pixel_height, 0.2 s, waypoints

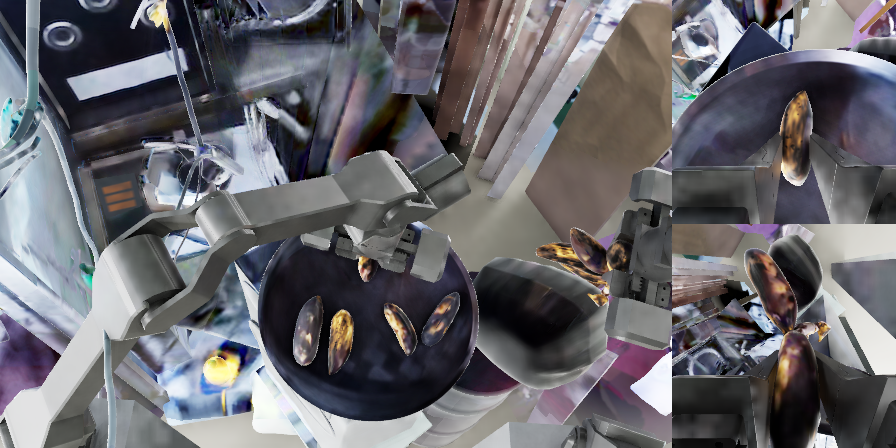R 324 664 291, -12 95 28, -27 24 -93, 26. L 49 789 364, -2 98 20, 96 7 -27, 21. Camera 810, 0 89 46, 100 0 0

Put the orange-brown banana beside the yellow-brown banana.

R612265145500500500498 L373251050500497500499
